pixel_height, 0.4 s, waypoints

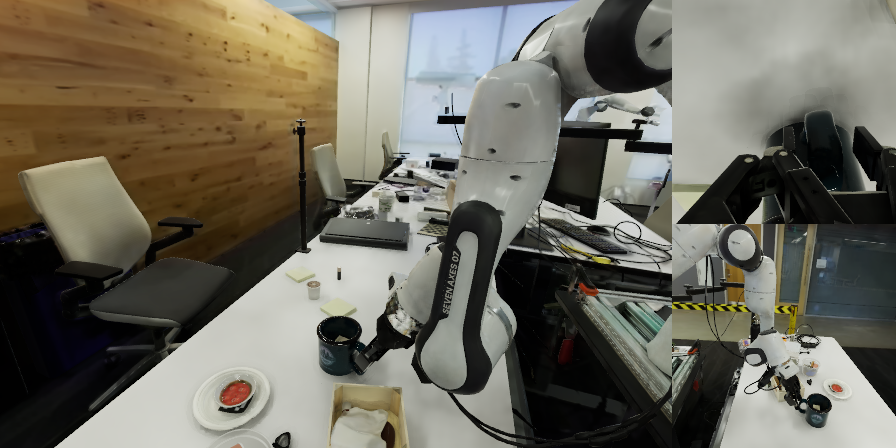R 74 509 564, -35 88 32, -68 0 -74, 48. Camera 564, 0 33 94, 100 -1 0

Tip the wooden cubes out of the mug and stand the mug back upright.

R360368019500500500501
